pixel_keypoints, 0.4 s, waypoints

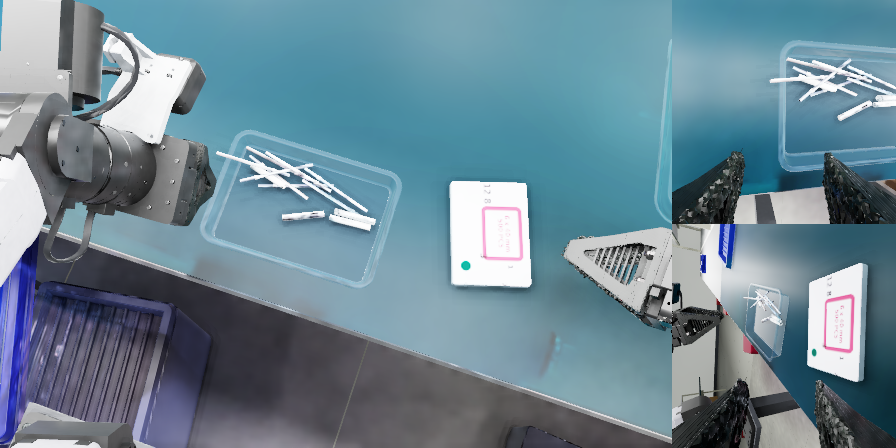R 212 29 620, -80 -28 54, 48 26 84, 41. L -136 -39 648, 31 3 95, 92 24 -30, 50. Camera 699, 0 -29 -96

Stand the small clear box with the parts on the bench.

R883630488740547490756575495 L264411499383447498311422500
